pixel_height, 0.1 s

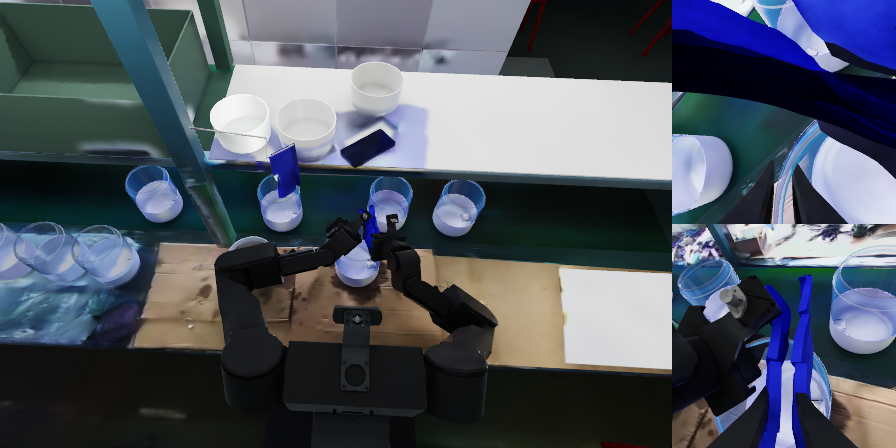R 132 987 573, -36 54 76, 93 22 29, 15. L 52 1067 646, 14 72 68, 68 43 -59, 13. Camera 1254, 1 85 53, 100 -2 0

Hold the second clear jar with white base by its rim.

R372241249497499500485 L347231182499501503487
